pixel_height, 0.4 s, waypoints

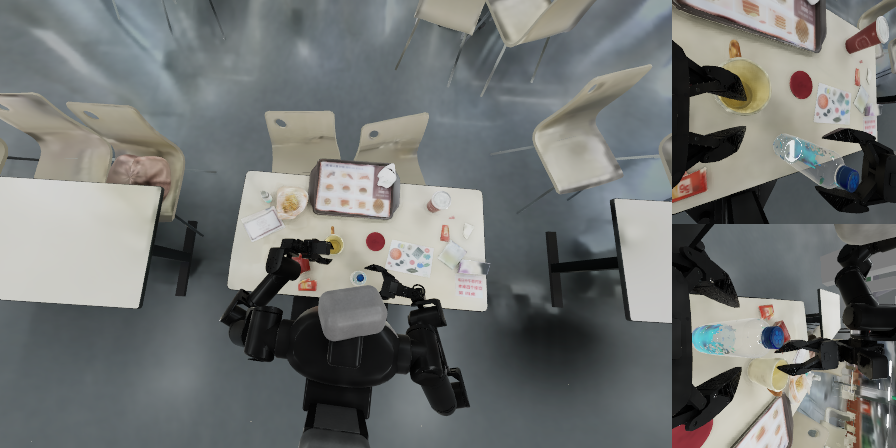R 102 1316 7, -85 47 25, 29 0 96, 92. L -21 1348 116, 59 81 -7, -12 0 -99, 41. Camera 1452, 0 98 18, 100 0 0

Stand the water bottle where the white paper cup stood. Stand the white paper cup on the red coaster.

R357278127500500500500 L333255095500500500498
